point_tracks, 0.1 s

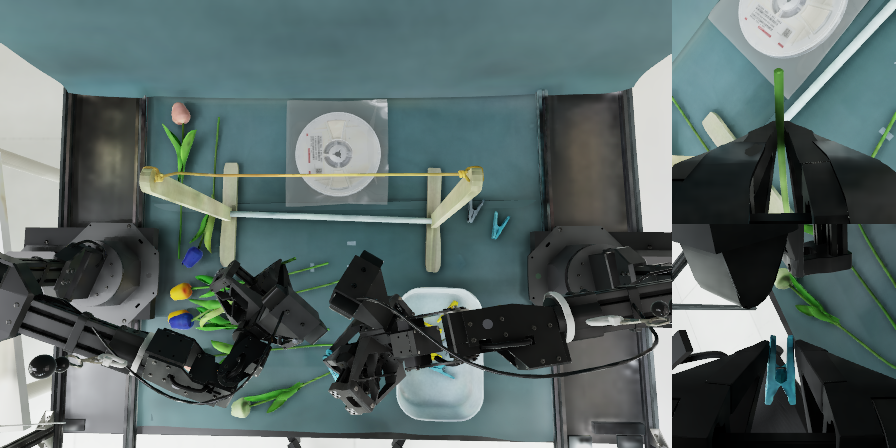R -2 177 631, -65 30 70, 44 -60 67, 13. L -88 68 724, 24 -62 75, 67 66 33, 2. Camera 975, -3 -10 -99
0: (401.7, 344.7, 0.548)
1: (329.2, 365.2, 0.620)
2: (340.2, 345.6, 0.642)
10: (249.7, 329.2, 0.635)
11: (283.8, 272.3, 0.728)
12: (273.8, 263.5, 0.721)

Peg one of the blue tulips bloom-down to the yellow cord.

0: (397.4, 318.4, 0.507)
1: (312.0, 340.2, 0.570)
2: (318.5, 318.4, 0.588)
10: (234.7, 318.9, 0.620)
11: (271.5, 251.8, 0.697)
12: (260.3, 244.8, 0.690)
